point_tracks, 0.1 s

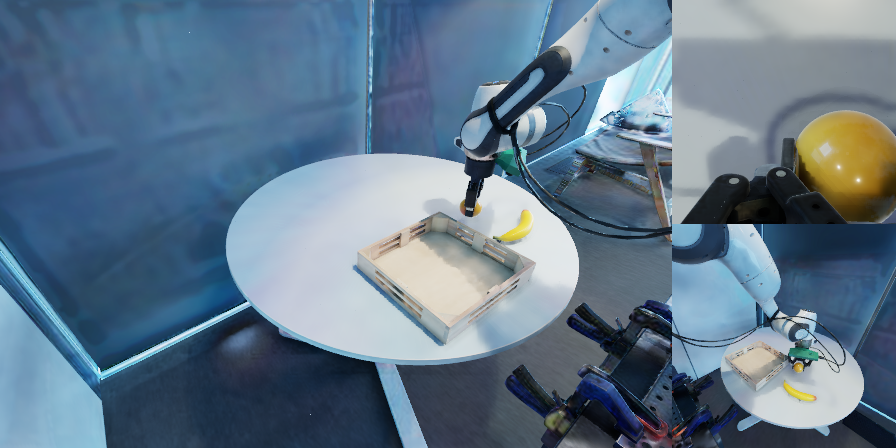R 396 -45 945, 8 82 57, -49 52 -69, 55. Camera 558, -4 -82 -56
0: (478.6, 171.2, 0.877)
1: (474.1, 202.6, 0.971)
2: (468.8, 215.2, 0.919)

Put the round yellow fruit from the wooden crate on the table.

0: (477.4, 172.8, 0.890)
1: (470.4, 207.1, 0.970)
2: (468.1, 212.7, 0.945)
